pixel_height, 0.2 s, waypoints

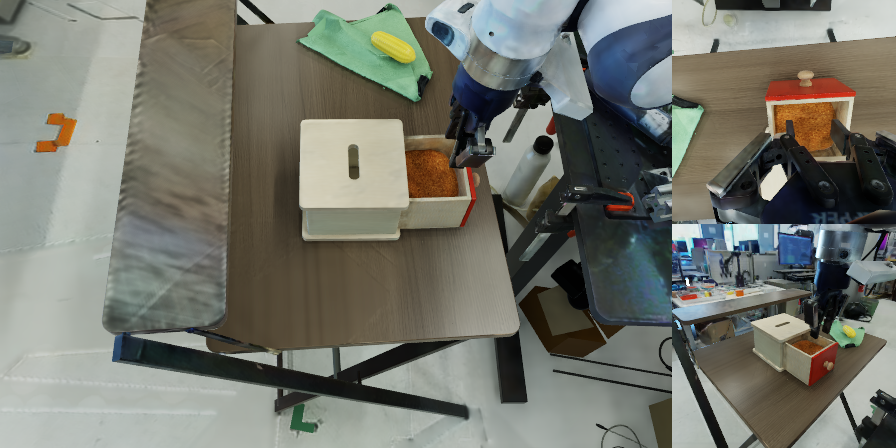R 167 617 430, -7 100 0, -1 0 -100, 46. Camera 755, 0 89 45, 100 0 0

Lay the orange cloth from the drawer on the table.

R454149139500498502499
